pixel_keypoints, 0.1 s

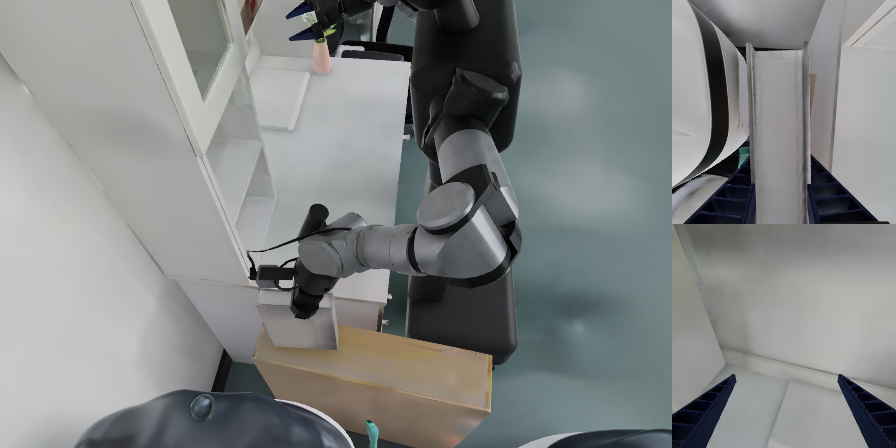R -129 -557 1273, -94 28 17, -14 -82 55, 103. L -86 182 1006, -34 52 79, 7 -82 57, 37. Camera 1069, -4 -57 -82

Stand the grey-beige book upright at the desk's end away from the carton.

R498188500460228491456200504 L477580477461608469460620490
